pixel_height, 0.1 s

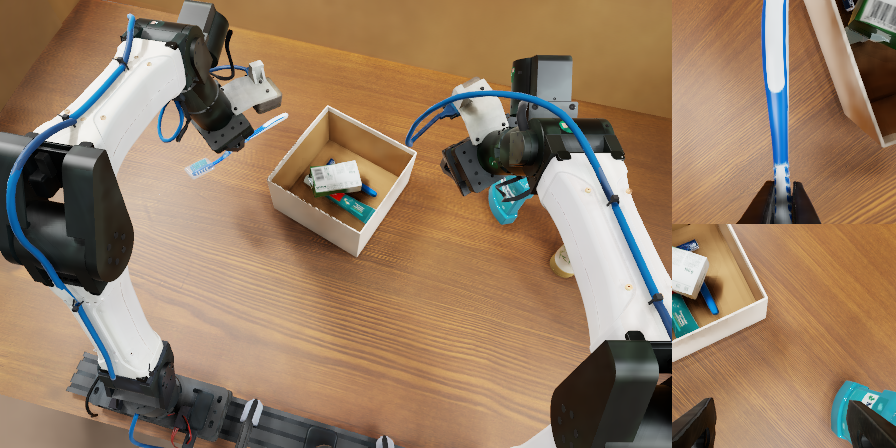R 193 615 401, -18 84 51, 86 -12 50, 66. L -158 677 465, 18 97 14, 59 1 -81, 11. Camera 823, 0 90 43, 100 -1 0

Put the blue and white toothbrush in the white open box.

R511173213508548512501 L279132167502517503489
